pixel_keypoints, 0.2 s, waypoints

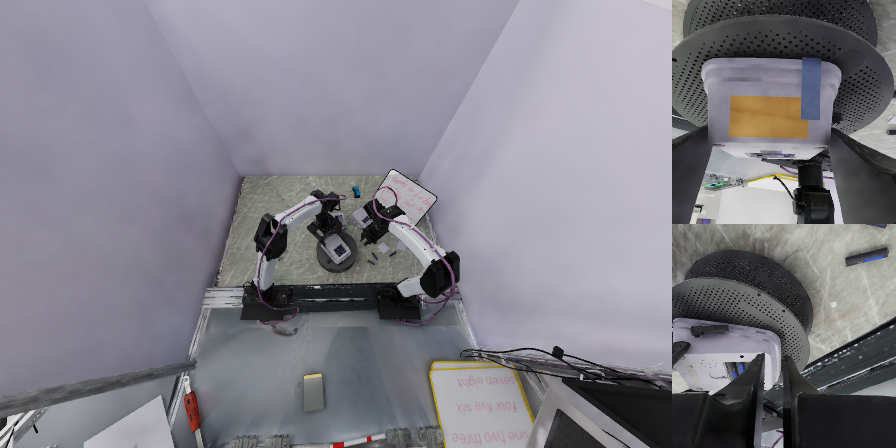R 133 76 898, -9 34 94, 64 74 -21, 13. L -26 70 944, 8 62 78, 76 -54 35, 85. Camera 972, 3 -50 -87

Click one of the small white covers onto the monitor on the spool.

R553508506539519501547528499 L491502529497520519487530531
